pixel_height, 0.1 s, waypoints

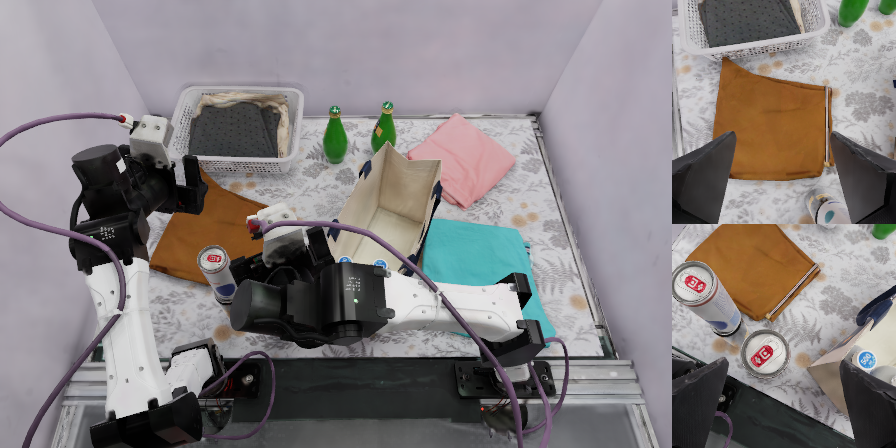R -91 636 303, -36 46 81, 91 -2 42, 86. L -281 631 471, 19 44 88, 98 -1 -20, 78. Camera 971, -1 86 52, 100 1 0

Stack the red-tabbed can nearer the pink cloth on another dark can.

R285262351503501502501 L183182341500500500501
